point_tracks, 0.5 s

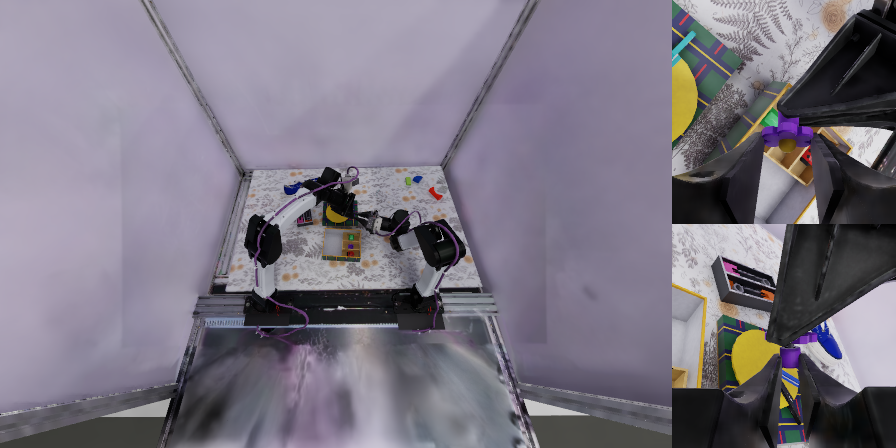R 83 -35 949, -97 -22 9, 19 -95 -24, 13. L 57 -44 941, 71 23 67, 56 39 -73, 32. Camera 958, -2 -50 -86
0: (382.8, 222.0, 0.938)
1: (354.4, 219.6, 0.953)
2: (356.0, 212.2, 0.945)
10: (328.9, 205.6, 0.861)
11: (353.2, 216.0, 0.922)
12: (345.8, 211.6, 0.960)

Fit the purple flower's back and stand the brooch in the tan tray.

0: (381.6, 221.3, 0.929)
1: (353.1, 217.9, 0.939)
2: (354.1, 213.4, 0.934)
10: (329.9, 205.6, 0.865)
11: (351.9, 214.7, 0.936)
12: (349.1, 213.0, 0.951)
